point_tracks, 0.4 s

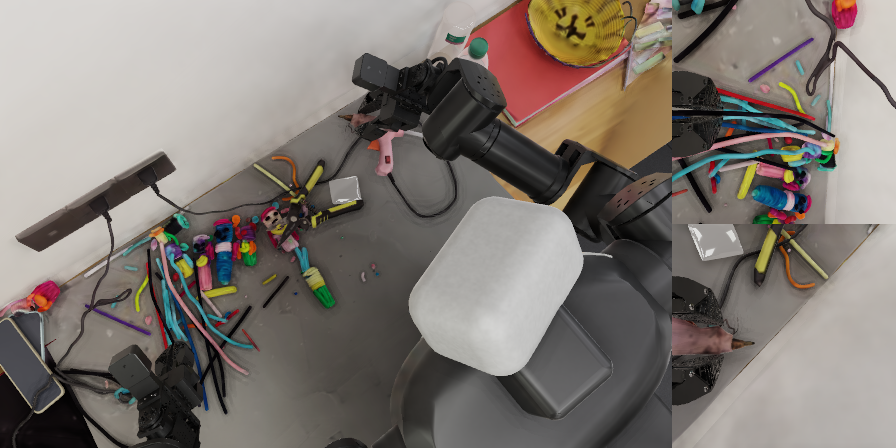R 48 -198 1309, -49 9 87, 19 -96 20, 31. L -285 220 1210, -18 -37 91, 86 -51 -4, 4. Camera 1285, 0 -20 -98
0: (396.2, 106.0, 1.205)
1: (358.4, 133.3, 1.304)
2: (363.3, 108.6, 1.315)
10: (173.2, 388.0, 1.101)
11: (181.1, 344.5, 1.209)
12: (169.8, 351.3, 1.210)

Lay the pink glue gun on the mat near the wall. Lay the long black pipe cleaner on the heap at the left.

0: (396.3, 106.1, 1.205)
1: (359.9, 125.7, 1.307)
2: (361.8, 116.0, 1.312)
10: (141.6, 404.8, 1.101)
11: (156.0, 359.2, 1.209)
12: (145.8, 363.5, 1.210)
